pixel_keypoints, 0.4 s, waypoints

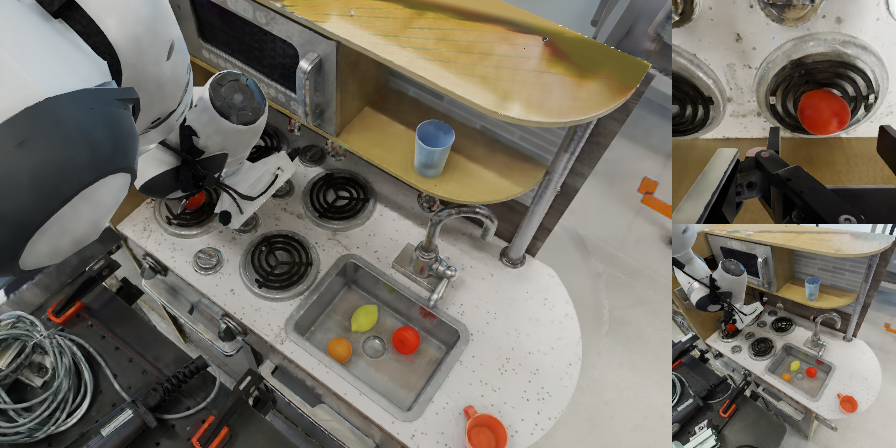R -230 -62 947, -35 25 90, -60 68 -42, 72. Camera 849, 0 -54 -84

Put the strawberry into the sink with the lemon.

R369416531377428526342478529
